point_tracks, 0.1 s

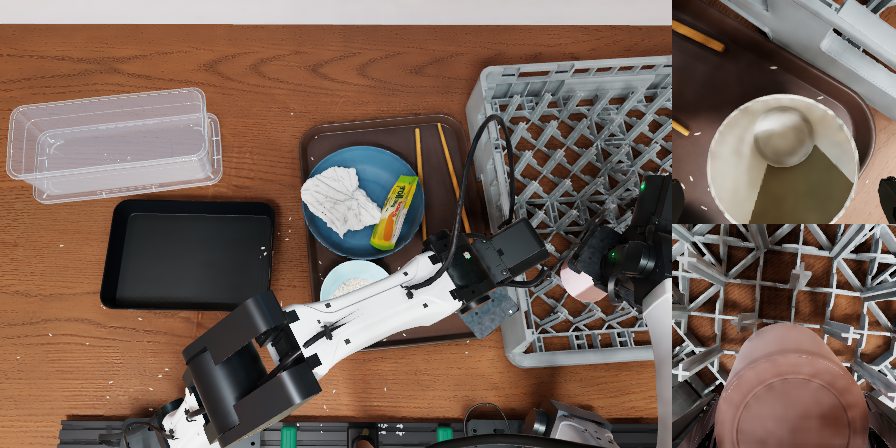R 379 61 790, 19 7 98, 82 54 -20, 62. L 193 90 824, 26 14 96, 59 76 -27, 91. Camera 914, 0 -34 -94
0: (633.7, 267.6, 0.673)
1: (579.3, 251.1, 0.798)
2: (632.9, 283.7, 0.782)
10: (464.1, 282.1, 0.709)
11: (492.7, 315.7, 0.809)
12: (443.2, 255.8, 0.839)

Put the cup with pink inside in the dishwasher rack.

0: (631.4, 269.0, 0.678)
1: (590.9, 260.3, 0.799)
2: (617.4, 276.6, 0.791)
10: (461.6, 284.3, 0.721)
11: (489.6, 317.6, 0.821)
12: (440.2, 258.7, 0.851)
